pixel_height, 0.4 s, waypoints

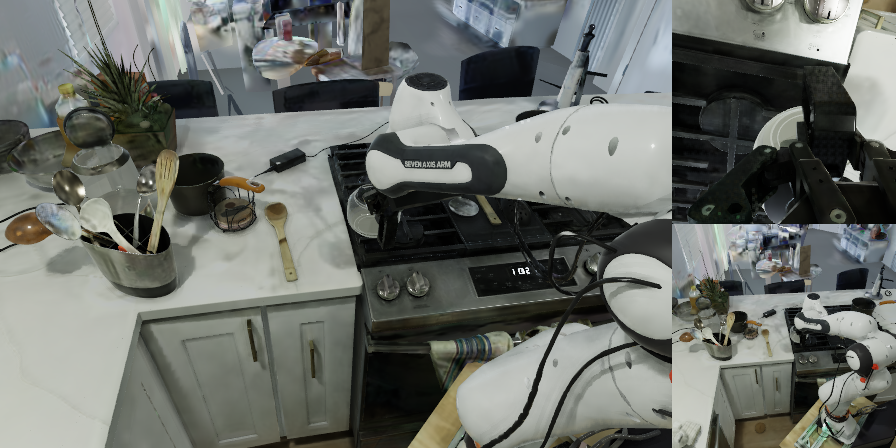R 111 602 738, -9 97 21, -94 -2 -33, 29. Camera 756, 0 65 76, 100 0 0

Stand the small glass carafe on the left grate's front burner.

R404197156500518497471
